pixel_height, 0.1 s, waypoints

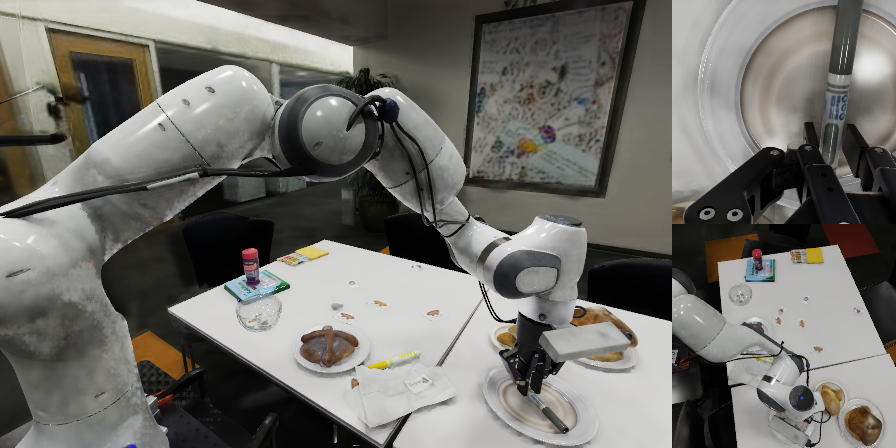R 368 512 535, 0 100 0, -99 0 -16, 26. Camera 534, -1 29 96, 100 3 0

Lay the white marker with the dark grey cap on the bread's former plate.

R528372056500500500511
